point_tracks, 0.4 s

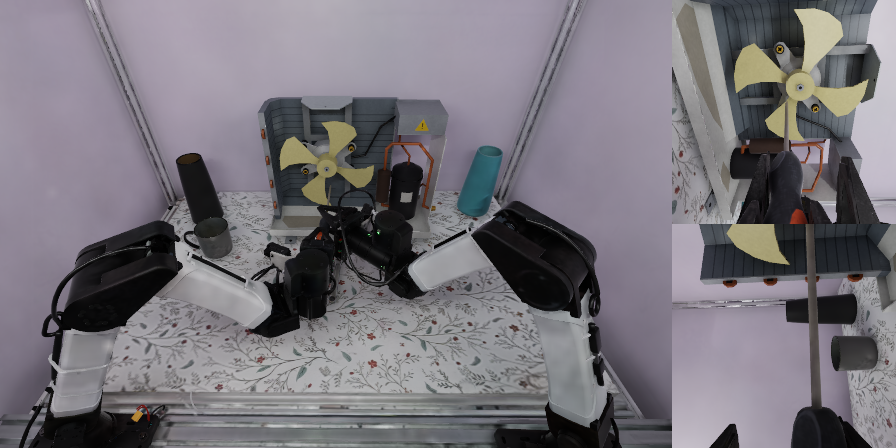R -30 -9 736, -76 -44 48, -3 76 65, 58. L -34 28 712, 5 -63 77, 4 -77 -63, 29. Camera 661, -1 -77 -64
0: (365.0, 244.6, 0.678)
1: (323.1, 206.4, 0.710)
2: (322.9, 232.6, 0.761)
10: (314.7, 278.1, 0.619)
11: (320.5, 228.5, 0.696)
12: (320.4, 244.9, 0.727)

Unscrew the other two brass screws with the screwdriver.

0: (370.0, 248.5, 0.674)
1: (327.6, 210.2, 0.709)
2: (327.7, 237.3, 0.760)
10: (315.1, 277.3, 0.618)
11: (320.6, 232.3, 0.703)
12: (320.8, 239.1, 0.716)
